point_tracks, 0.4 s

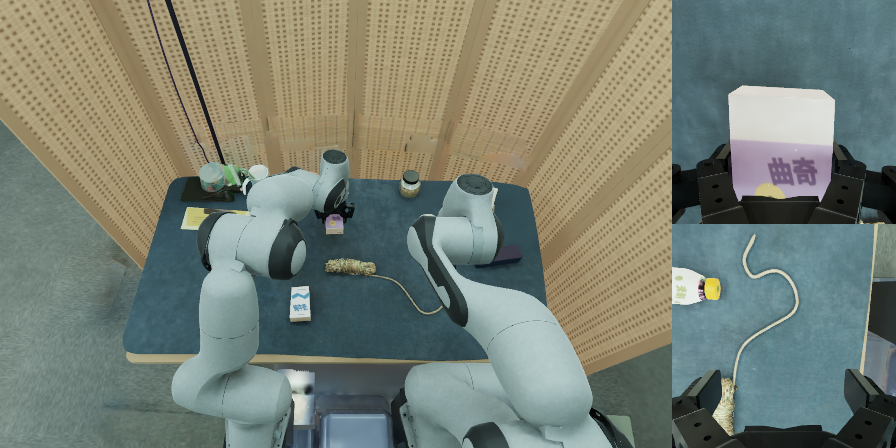R 275 101 1029, 0 56 83, 1 83 -56, 85. L -6 -12 1357, -1 55 83, 100 -2 2, 56. Camera 1229, 0 -55 -84
0: (448.9, 238.2, 0.929)
1: (435.0, 244.8, 1.058)
2: (441.0, 279.2, 1.000)
10: (334.5, 200.4, 1.257)
11: (344.9, 220.5, 1.358)
12: (323.7, 220.9, 1.357)

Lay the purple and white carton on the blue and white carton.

10: (322.3, 223.9, 1.201)
11: (328.4, 243.0, 1.301)
12: (318.0, 243.3, 1.300)
